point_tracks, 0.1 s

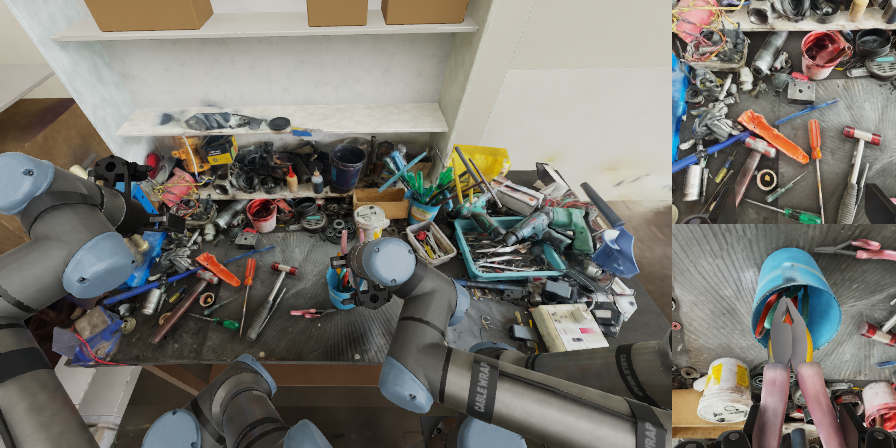R 45 91 772, -13 11 99, -98 11 -14, 57. L -383 13 659, 2 21 98, 100 -2 -1, 87. Camera 923, -2 -65 -76
0: (363.8, 259.6, 0.654)
1: (367.8, 257.3, 0.778)
2: (338.9, 261.0, 0.767)
10: (124.4, 217.6, 0.542)
11: (187.0, 229.5, 0.658)
12: (138.9, 230.5, 0.660)

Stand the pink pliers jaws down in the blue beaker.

0: (358.9, 261.3, 0.656)
1: (355.0, 254.6, 0.777)
2: (341.5, 256.5, 0.772)
10: (124.4, 217.6, 0.542)
11: (187.1, 229.5, 0.658)
12: (138.8, 230.5, 0.660)
